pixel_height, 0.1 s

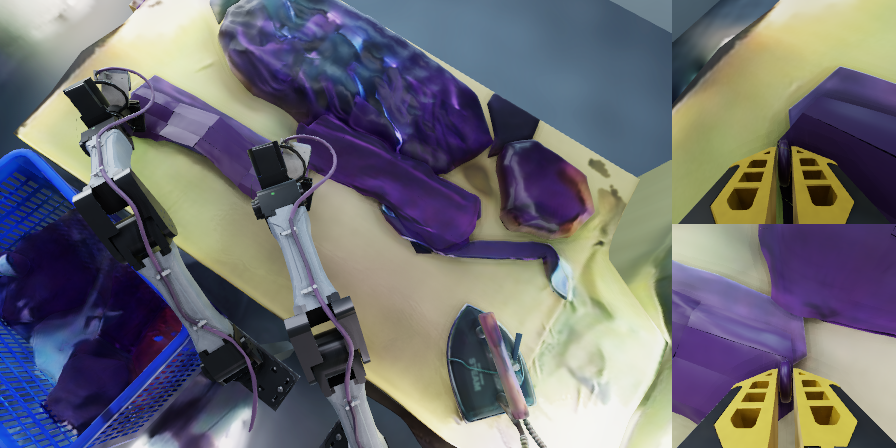R -92 849 320, 5 88 47, 98 5 -19, 8. L -500 863 525, -24 66 71, 97 23 11, 8. Camera 888, 0 96 26, 100 0 0

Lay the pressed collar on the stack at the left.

R292172049513502506492 L122094046508504495492
